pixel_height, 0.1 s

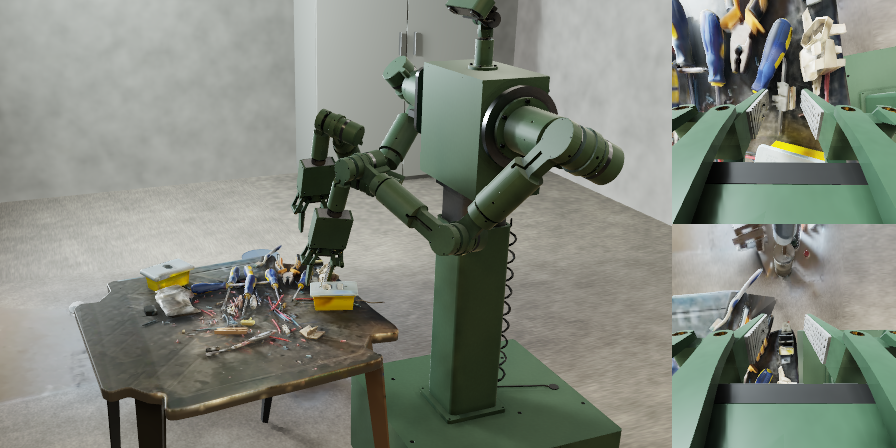R -71 753 2053, -12 94 33, 94 0 34, 46. L -48 830 1855, -20 94 27, 97 15 21, 41. Camera 860, 0 34 94, 100 0 0

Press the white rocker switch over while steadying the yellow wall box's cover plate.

R311225107500500500501 L317280030500500500501
